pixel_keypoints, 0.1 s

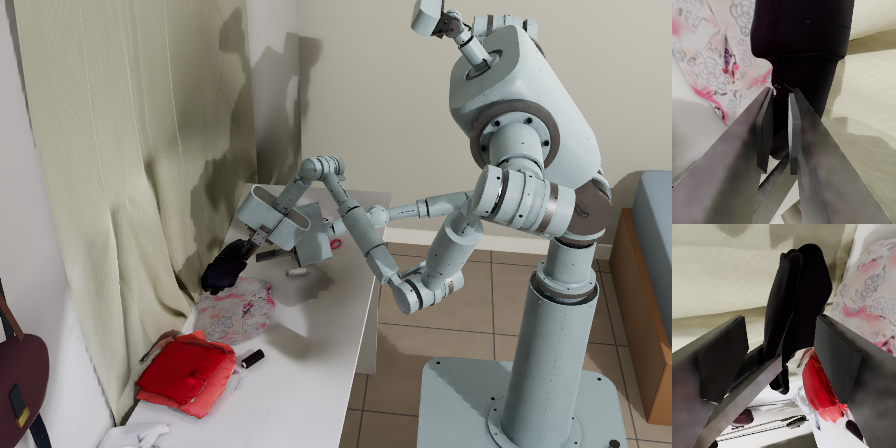R -193 57 1947, -97 24 -1, 20 83 51, 53. L -215 67 1903, -53 61 59, -81 -57 -14, 10. Base. Head 0 66. Camera 1298, 0 -83 -56

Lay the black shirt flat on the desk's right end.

R463518500413519501419552499 L435496500408538500414545500 B500500500
